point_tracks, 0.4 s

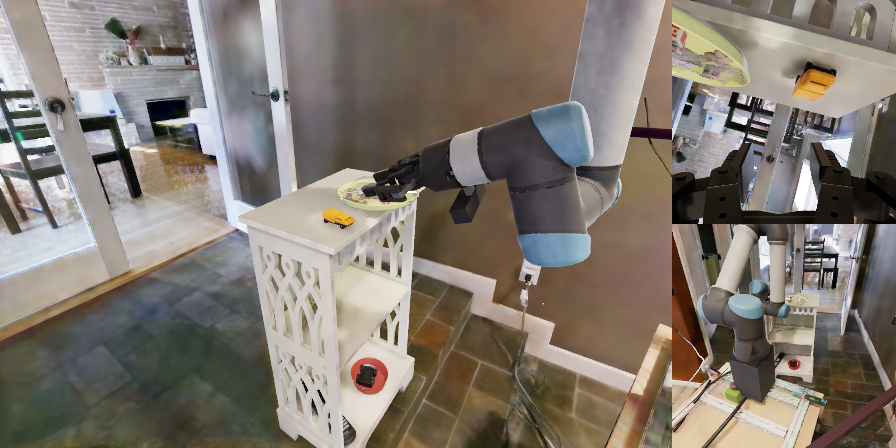R 74 -73 585, -70 11 71, -52 60 -61, 38. Camera 278, -4 -91 -42
0: (438.9, 167.5, 0.500)
1: (384.3, 175.2, 0.603)
2: (370.0, 192.0, 0.568)

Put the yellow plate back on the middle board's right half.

0: (435.0, 166.5, 0.508)
1: (382.6, 176.0, 0.612)
2: (368.8, 193.2, 0.577)
